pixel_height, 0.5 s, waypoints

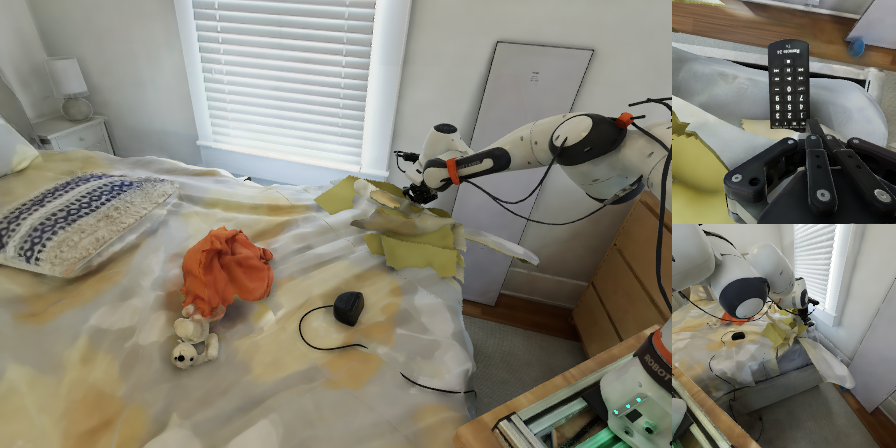R 315 664 1118, -6 96 28, 99 9 -10, 0. Camera 712, 2 56 83, 100 -4 0

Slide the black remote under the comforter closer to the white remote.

R415210041498500500500
